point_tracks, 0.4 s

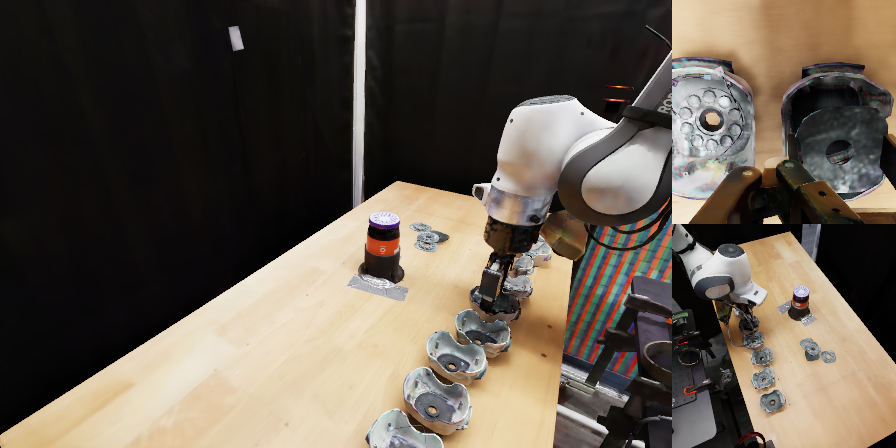R 289 135 609, 0 89 45, -63 35 -69, 53. Camera 442, 0 -89 -46
0: (507.0, 240.3, 0.555)
1: (497.5, 287.0, 0.635)
2: (485.8, 307.0, 0.584)

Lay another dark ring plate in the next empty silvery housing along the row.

0: (511.8, 241.8, 0.551)
1: (500.5, 289.8, 0.627)
2: (491.8, 306.8, 0.585)
